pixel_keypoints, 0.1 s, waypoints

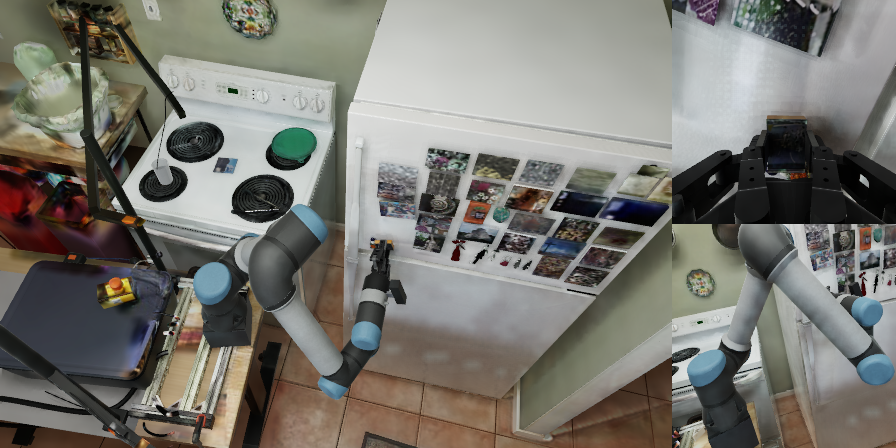R 143 74 1403, 23 -79 57, 32 61 72, 31. Camera 1481, 0 -58 -81

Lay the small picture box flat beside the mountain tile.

R541594494546536497549548491
